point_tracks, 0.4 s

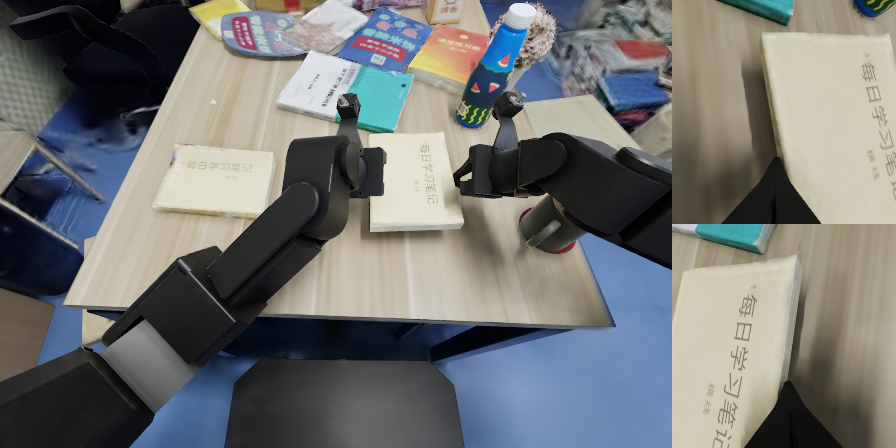R 199 -74 492, -35 -3 94, 94 4 35, 0. L 50 -73 498, 39 -2 92, 92 4 -39, 0. Base. Camera 457, 0 -49 -87
0: (525.2, 168.8, 0.380)
1: (451.9, 178.5, 0.489)
2: (461.6, 179.6, 0.496)
10: (338.3, 169.3, 0.387)
11: (371.6, 179.8, 0.494)
12: (360.0, 180.0, 0.501)
base: (0.000, 0.000, 0.000)

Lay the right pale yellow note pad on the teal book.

0: (472.3, 121.9, 0.396)
1: (412.6, 139.8, 0.505)
2: (422.4, 141.5, 0.512)
10: (291.8, 120.2, 0.404)
11: (335.0, 139.9, 0.509)
12: (324.5, 140.5, 0.517)
